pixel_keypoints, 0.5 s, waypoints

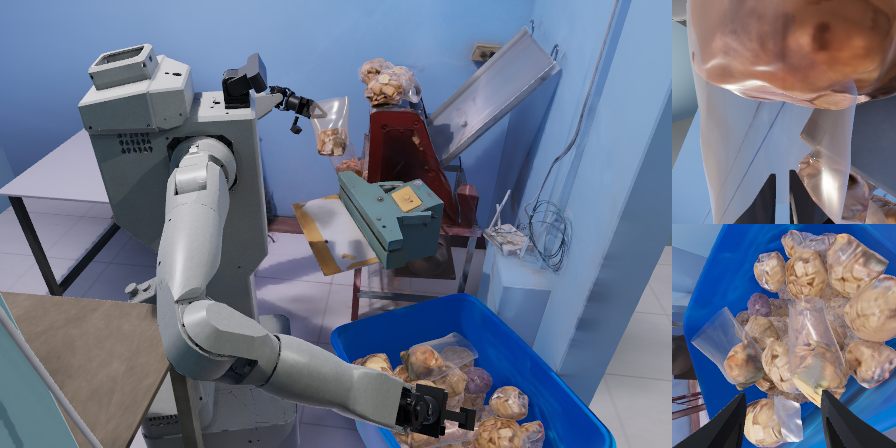R 244 434 1153, 52 32 79, -18 95 -26, 46. L -44 -401 1820, 85 40 -33, 39 -7 92, 8. Camera 952, 0 -83 -56

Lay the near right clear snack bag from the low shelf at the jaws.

R585776500606754501603803499 L482338429502364404499361411
